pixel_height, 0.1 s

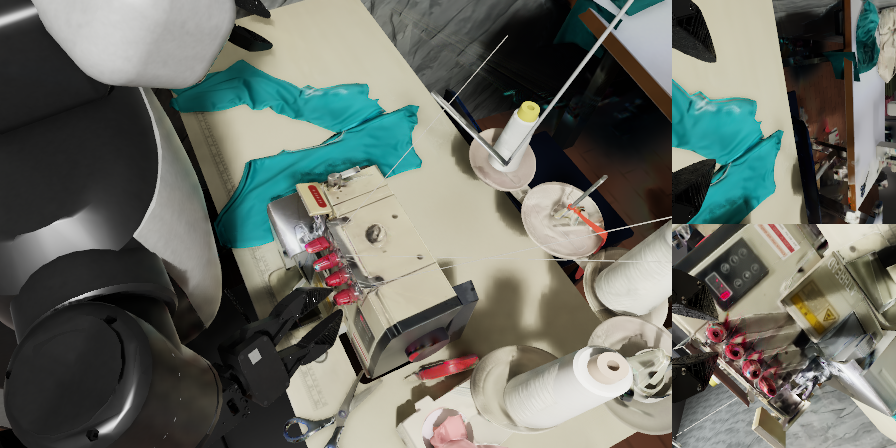R -7 645 252, 68 25 69, -36 -70 62, 32. L -124 657 833, 82 57 7, 11 -4 -99, 92. Camera 834, 0 86 51, 100 0 0

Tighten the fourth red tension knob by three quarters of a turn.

R333303186500501500501
